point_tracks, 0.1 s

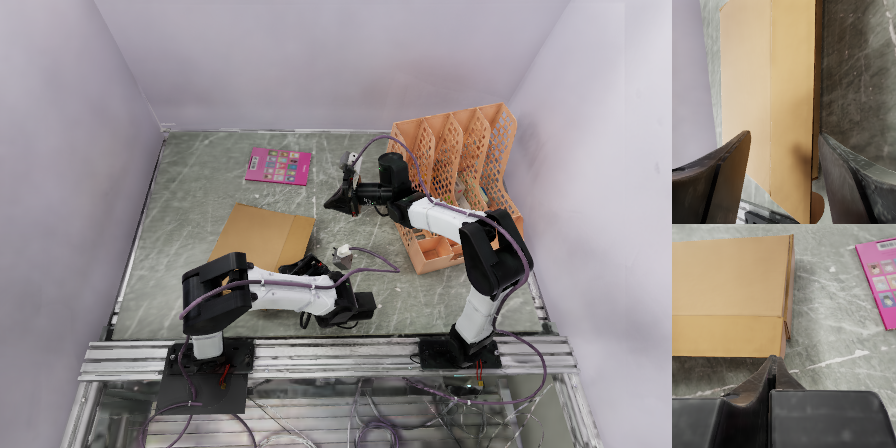R -21 -53 957, -97 -2 26, 18 -78 60, 0. L -107 124 905, -37 -48 80, 59 55 59, 57. Camera 949, 4 -51 -86
0: (373.7, 203.8, 0.926)
1: (327.4, 206.5, 0.951)
2: (328.8, 200.8, 0.963)
10: (307.3, 306.2, 0.809)
11: (302.7, 281.4, 0.928)
12: (282.0, 266.9, 0.882)

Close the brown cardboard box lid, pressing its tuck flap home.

10: (307.0, 306.0, 0.808)
11: (302.2, 281.2, 0.927)
12: (281.5, 266.6, 0.881)
